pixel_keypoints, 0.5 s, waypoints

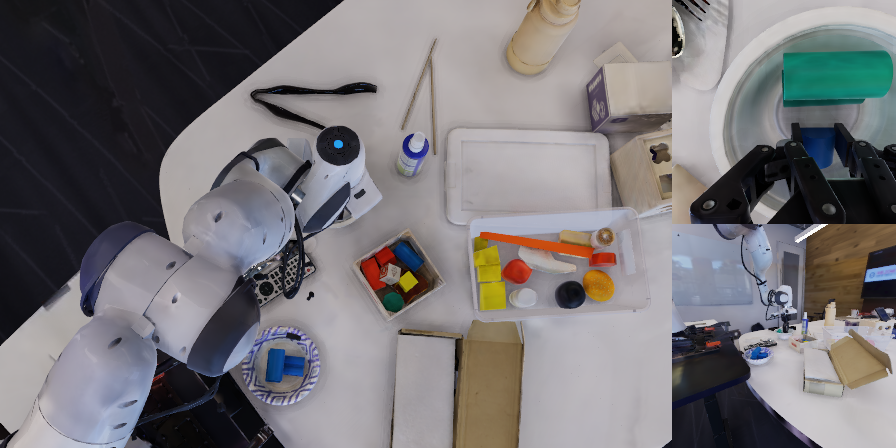R 7 -59 1439, 0 19 98, 12 -97 19, 34. Camera 1428, 0 -19 -98

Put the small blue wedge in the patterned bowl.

R497426412496461421496446417
